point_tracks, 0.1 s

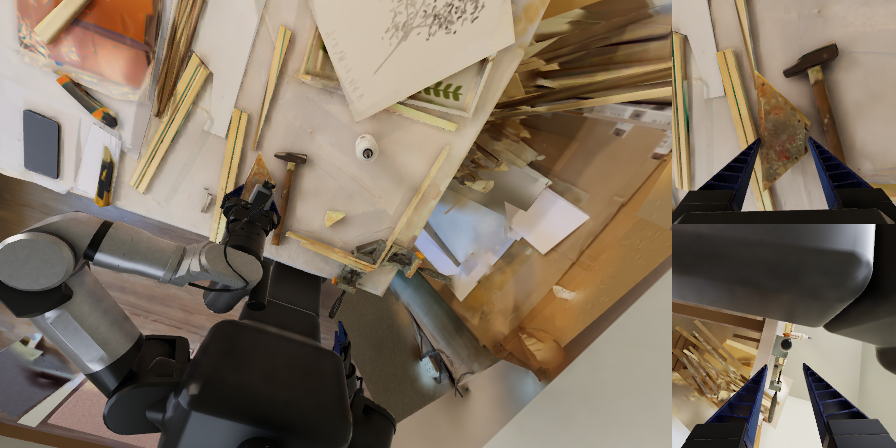R 6 335 942, -17 -96 -24, -22 28 -94, 51. L -201 -80 750, -1 -70 71, 85 37 38, 73. Camera 769, 1 41 -91
0: (344.0, 360.4, 0.971)
1: (340.2, 322.2, 0.975)
2: (335.5, 335.8, 0.909)
10: (247.7, 226.0, 0.665)
11: (274.1, 200.0, 0.768)
12: (239.5, 185.1, 0.733)

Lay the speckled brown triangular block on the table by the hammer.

0: (344.0, 360.4, 0.971)
1: (340.1, 322.3, 0.975)
2: (335.5, 335.7, 0.909)
10: (249.9, 223.7, 0.680)
11: (271.7, 197.0, 0.779)
12: (246.3, 185.7, 0.753)
